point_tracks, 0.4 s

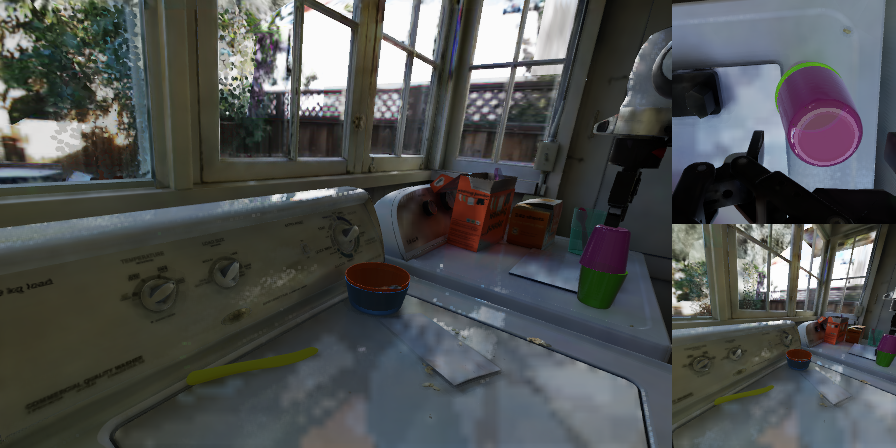R 555 0 650, -8 96 27, -72 13 -68, 85. Camera 306, 7 -96 -26
0: (633.4, 163.6, 0.618)
1: (617.1, 220.9, 0.686)
2: (610.1, 227.9, 0.615)

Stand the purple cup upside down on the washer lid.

0: (629.4, 180.3, 0.623)
1: (613.1, 235.5, 0.691)
2: (605.6, 244.1, 0.620)
